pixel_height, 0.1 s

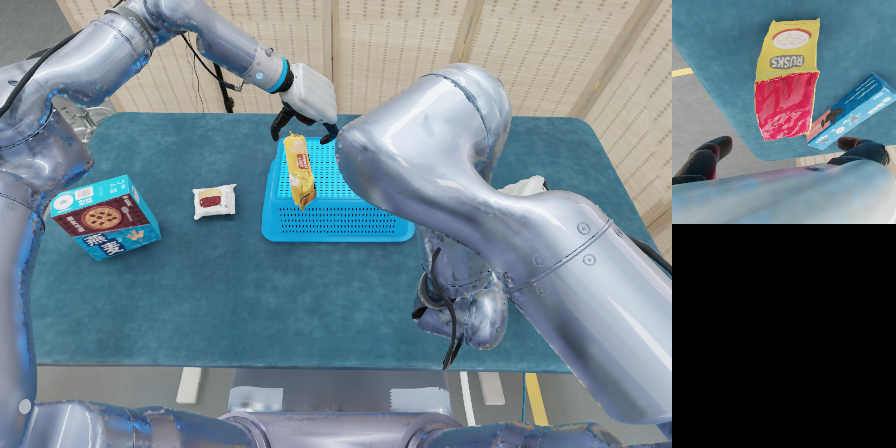R 313 514 340, 46 89 -6, 22 -5 98, 93, tips -8 76 136, -14 155 141, -21 81 86, -34 82 69, -52 82 66. L -68 475 536, -32 95 3, 92 31 22, 81, tips -5 77 135, 7 146 145, 16 75 90, 28 82 72, 46 81 66. Camera 704, 0 82 58, 100 0 0

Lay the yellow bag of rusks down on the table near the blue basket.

R523237184500498500508t500501500i500499500 L300138228500500500499t500500500i500500500
